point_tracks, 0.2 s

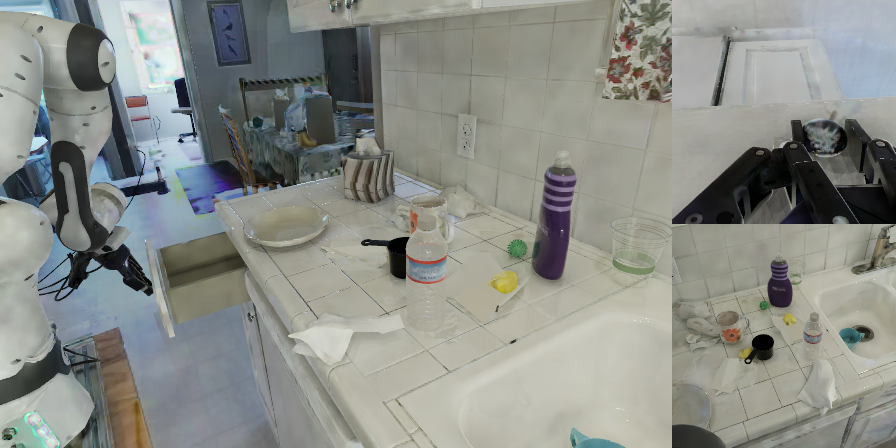R -518 176 1166, 42 71 57, -44 -39 81, 35. Camera 460, -8 -91 -41
0: (117.4, 258.8, 1.098)
1: (149.1, 292.8, 1.144)
2: (147.5, 282.7, 1.188)

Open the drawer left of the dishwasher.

0: (98.7, 263.1, 1.079)
1: (129.9, 295.2, 1.138)
2: (129.6, 291.4, 1.155)
